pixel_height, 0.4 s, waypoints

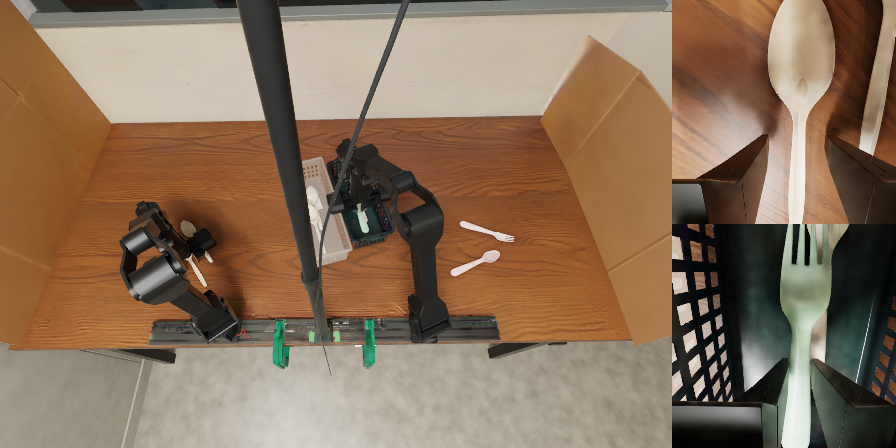R 59 876 524, 1 100 0, 96 -1 27, 11. L -429 898 360, -1 100 2, 79 0 61, 36. Camera 915, -1 88 48, 100 1 0

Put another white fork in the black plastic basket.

R359210039500500500489 L191264016500500500498
